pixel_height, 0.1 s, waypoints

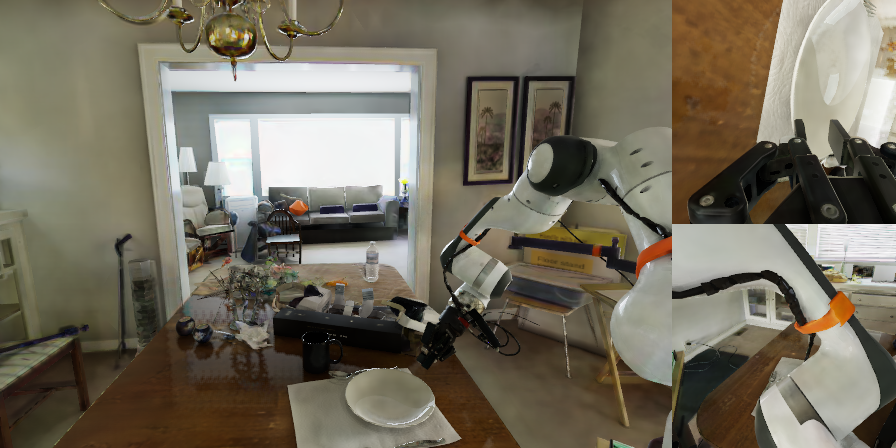R 233 537 866, -66 66 -36, -57 -75 -32, 27. Camera 611, 0 18 98, 100 1 0

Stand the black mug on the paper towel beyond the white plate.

R394330151528506453500
